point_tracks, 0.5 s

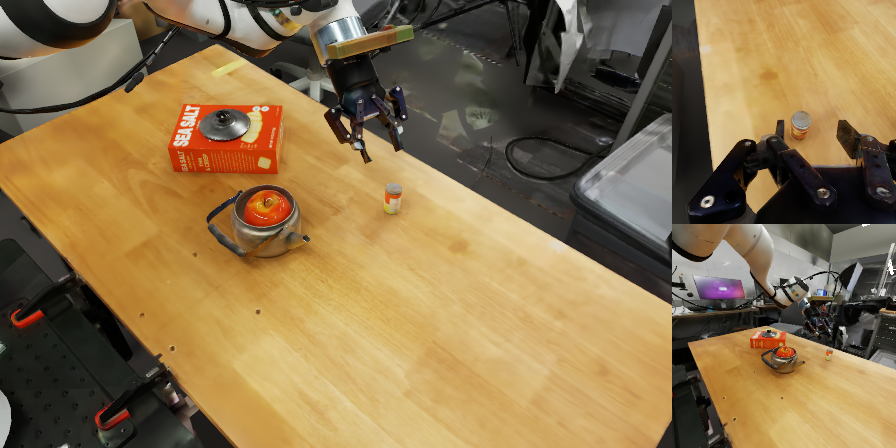R 78 -119 917, 37 93 4, -88 36 -32, 53. Camera 701, 0 -68 -74
0: (356.1, 84.6, 0.913)
1: (401.5, 145.2, 0.928)
2: (363.9, 159.5, 0.905)

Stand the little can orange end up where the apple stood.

0: (355.7, 76.9, 0.901)
1: (401.7, 138.3, 0.917)
2: (364.0, 152.5, 0.893)
